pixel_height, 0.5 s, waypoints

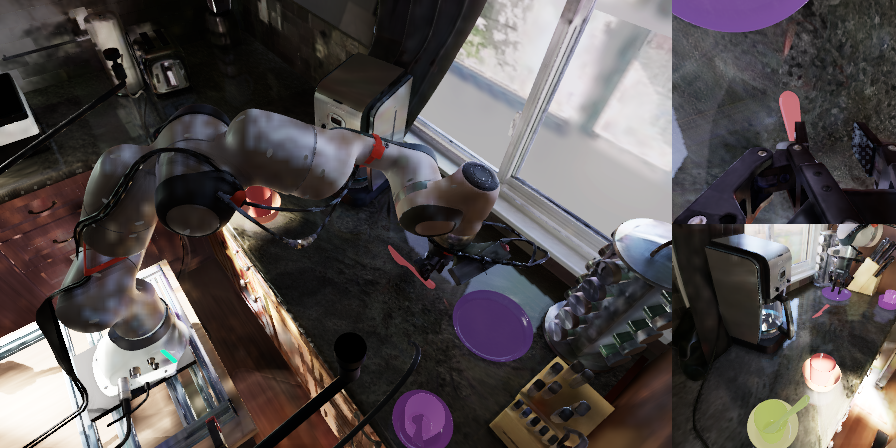R 230 817 554, -5 99 9, -87 0 -50, 38. Camera 915, 0 76 65, 100 0 0

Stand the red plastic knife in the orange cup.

R425262068516480512499
